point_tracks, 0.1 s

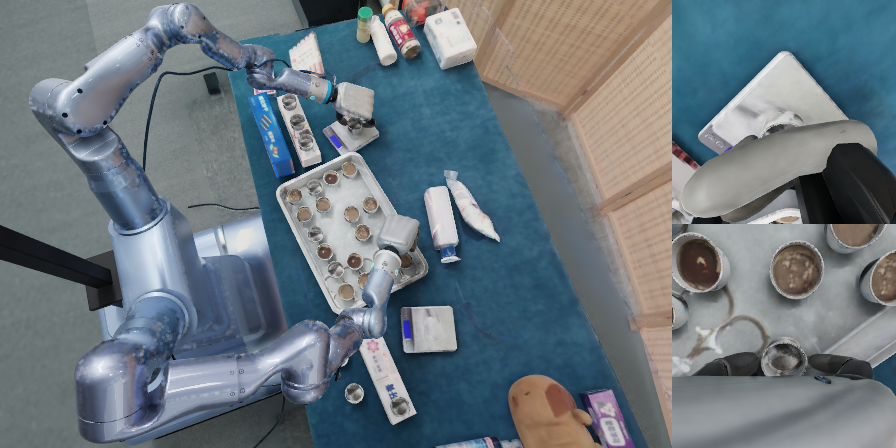R 143 45 1072, -8 29 95, 21 -93 30, 47, tips -12 95 118, -25 136 141, -31 77 83, -45 60 77, -63 68 61. L 51 -275 1162, -2 46 89, 99 13 -4, 40, tips 13 93 120, 28 129 139, 32 74 89, 50 64 80, 65 80 68. Camera 1062, 0 -31 -95
0: (403.4, 228.3, 0.957)
1: (390.3, 254.3, 1.062)
2: (394.7, 229.3, 1.082)
3: (-0.012, 0.095, 0.118)
4: (-0.025, 0.136, 0.141)
5: (-0.031, 0.077, 0.083)
6: (-0.045, 0.060, 0.077)
7: (-0.063, 0.068, 0.061)
10: (357.7, 91.3, 1.056)
11: (365.5, 125.0, 1.161)
12: (343.9, 122.4, 1.164)
13: (0.013, 0.093, 0.120)
14: (0.028, 0.129, 0.139)
15: (0.032, 0.074, 0.089)
16: (0.050, 0.064, 0.080)
17: (0.065, 0.080, 0.068)

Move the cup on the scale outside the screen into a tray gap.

0: (403.4, 228.7, 0.950)
1: (389.9, 256.3, 1.053)
2: (394.9, 228.4, 1.076)
3: (-0.012, 0.096, 0.117)
4: (-0.025, 0.135, 0.141)
10: (357.4, 90.2, 1.051)
11: (362.1, 123.9, 1.156)
12: (346.9, 122.1, 1.158)
